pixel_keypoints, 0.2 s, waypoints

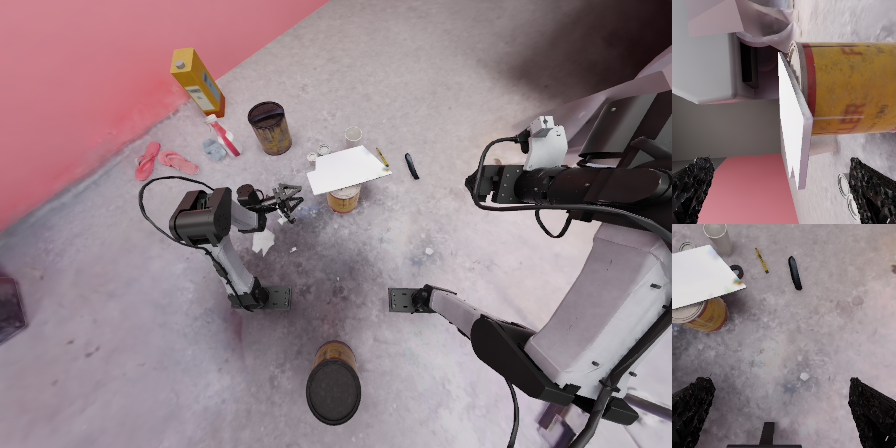R 334 -90 402, 4 -28 96, 100 1 -4, 93. L -144 -116 740, 91 -36 20, -8 31 95, 93. Camera 907, -2 -29 -96

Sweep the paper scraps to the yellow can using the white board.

R714445500626438500683438500 L435472510466468513463448499
